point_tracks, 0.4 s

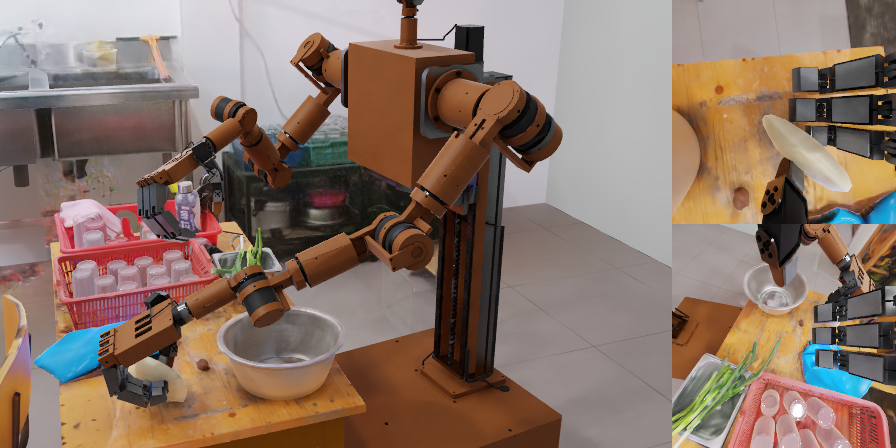R -299 -13 1813, 65 74 17, 75 -58 -32, 59, tips -135 -48 134, -160 -116 132, -138 -145 129, -115 -172 116. L -364 317 1632, 47 71 53, -37 70 -61, 15, tips -136 64 124, -131 102 120, -85 106 114, -62 130 103. Base. Camera 913, 0 -94 -34
0: (170.0, 179.0, 1.793)
1: (193.9, 228.2, 1.826)
2: (217.9, 208.0, 1.800)
3: (-0.135, -0.048, 0.134)
4: (-0.160, -0.116, 0.132)
5: (-0.138, -0.145, 0.129)
6: (-0.115, -0.172, 0.116)
10: (124.9, 340.7, 1.568)
11: (155.9, 384.0, 1.621)
12: (164.4, 370.1, 1.642)
13: (-0.136, 0.064, 0.124)
14: (-0.131, 0.102, 0.120)
15: (-0.085, 0.106, 0.114)
16: (-0.062, 0.130, 0.103)
base: (0.000, 0.000, 0.000)

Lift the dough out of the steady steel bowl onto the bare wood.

0: (170.4, 180.0, 1.794)
1: (193.6, 229.6, 1.827)
2: (218.8, 208.5, 1.801)
3: (-0.135, -0.047, 0.135)
4: (-0.165, -0.120, 0.131)
5: (-0.142, -0.149, 0.129)
6: (-0.119, -0.175, 0.116)
10: (118.3, 345.5, 1.554)
11: (149.0, 389.3, 1.609)
12: (159.0, 372.2, 1.634)
13: (-0.134, 0.064, 0.125)
14: (-0.130, 0.102, 0.122)
15: (-0.093, 0.115, 0.119)
16: (-0.070, 0.140, 0.108)
